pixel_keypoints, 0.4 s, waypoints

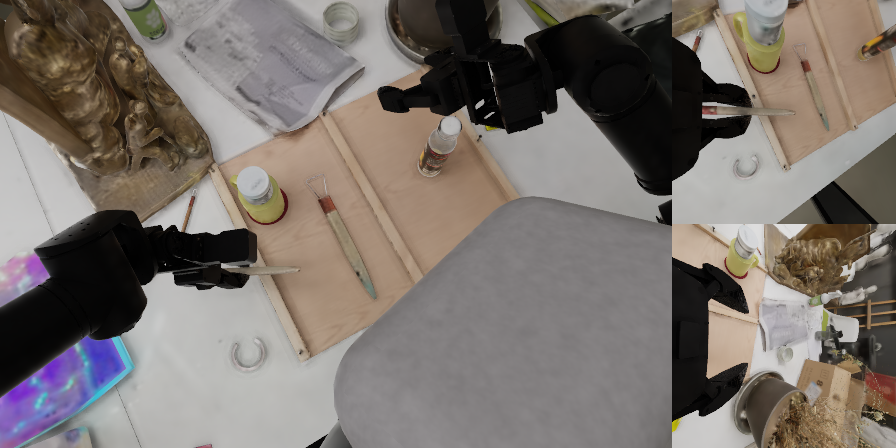R 110 -253 734, -43 -37 82, 80 -58 15, 92. L -173 89 818, 34 22 91, 5 97 -25, 14. Camera 898, 0 -26 -97

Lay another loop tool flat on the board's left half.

R609289500537305499591252501 L416539509444576504449562500
